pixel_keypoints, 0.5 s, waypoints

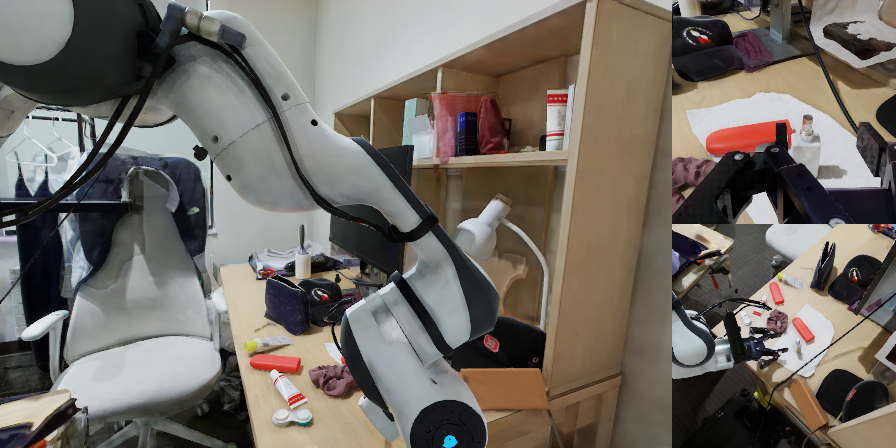R 129 236 627, 8 13 99, 100 3 -9, 54. Camera 426, 2 -99 -14

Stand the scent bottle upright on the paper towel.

R568701491539673493581677493
